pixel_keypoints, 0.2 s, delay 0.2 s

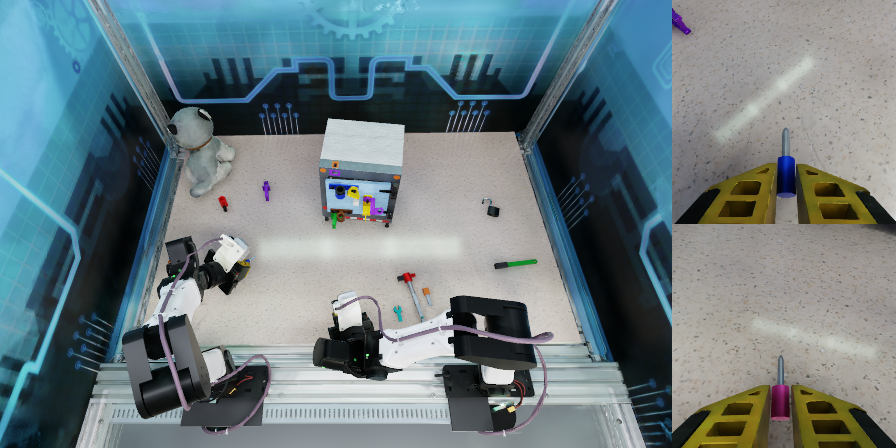R 21 217 965, -19 -39 90, 96 -26 9, 9. L -238 102 1007, 49 -16 86, 73 61 -30, 9. Camera 984, -1 -51 -86

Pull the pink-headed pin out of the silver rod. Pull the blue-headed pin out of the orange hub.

R522642545506595533513592532 L383553555421534541416527538
